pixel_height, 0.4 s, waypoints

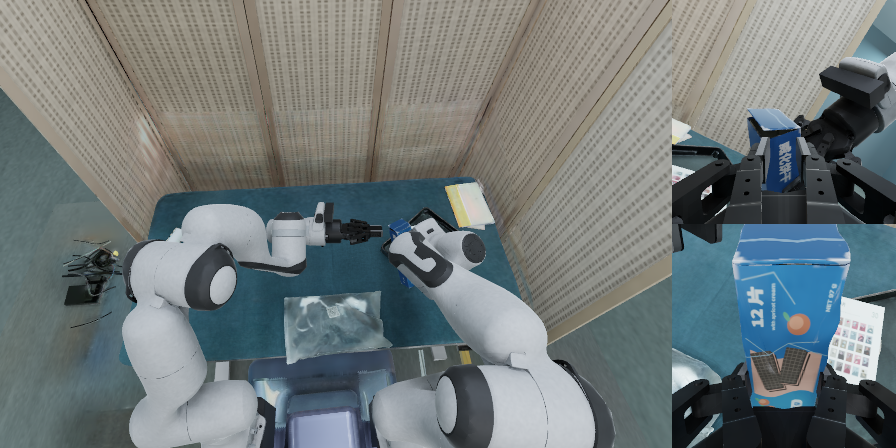R 231 971 525, -26 87 43, 86 0 51, 48. L 128 909 568, 100 -5 -2, -4 -51 -86, 24. Camera 1192, 0 84 55, 100 0 0

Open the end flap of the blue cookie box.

R408253221500500500499 L376232268500504501499
